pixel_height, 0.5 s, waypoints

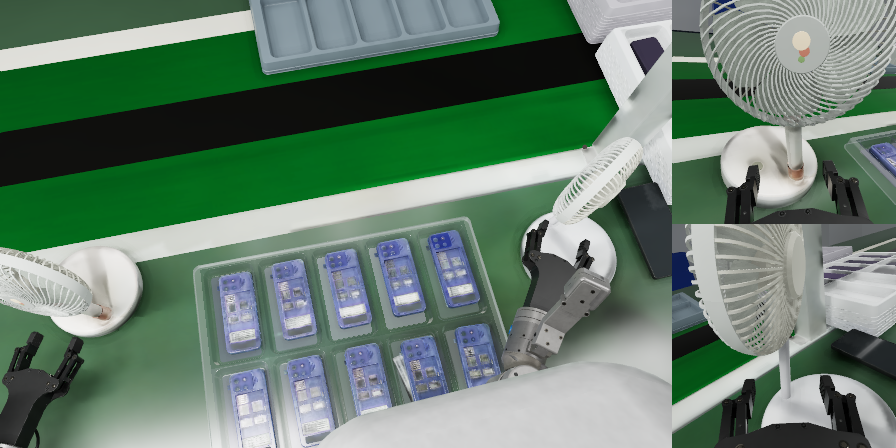R 351 792 309, 43 7 90, 90 11 -43, 61. L -399 786 145, 18 15 97, 97 -21 -15, 61. Camera 887, 0 92 39, 100 0 0

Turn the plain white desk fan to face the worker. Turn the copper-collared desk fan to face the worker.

R564236096500502500501 L053335102500515499501
